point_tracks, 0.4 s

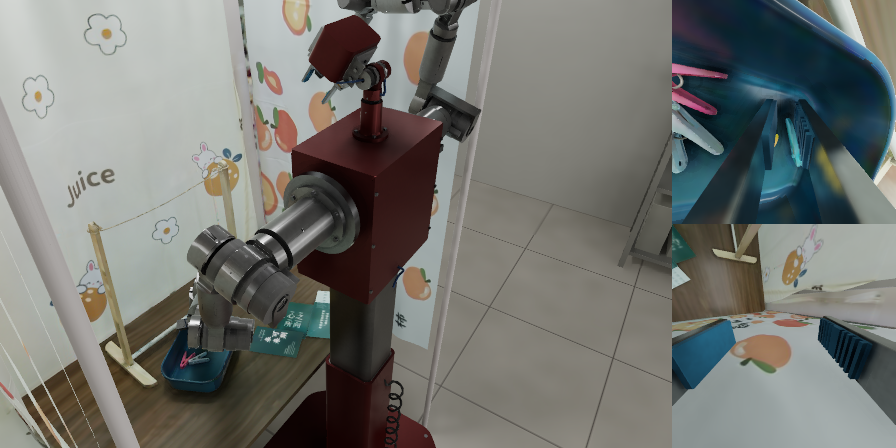R -55 -381 1423, -48 50 72, -66 -74 7, 74. L -404 326 1471, -22 58 78, -12 -81 57, 15. Camera 1142, 0 -82 -58
0: (336.9, 57.2, 1.336)
1: (327.5, 100.8, 1.420)
2: (305.4, 76.5, 1.427)
10: (197.5, 318.3, 1.377)
11: (197.3, 330.7, 1.481)
12: (196.9, 342.0, 1.461)

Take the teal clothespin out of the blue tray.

0: (336.8, 57.2, 1.336)
1: (327.5, 100.7, 1.420)
2: (305.4, 76.5, 1.427)
10: (197.5, 318.5, 1.379)
11: (197.4, 330.9, 1.483)
12: (197.0, 342.0, 1.463)
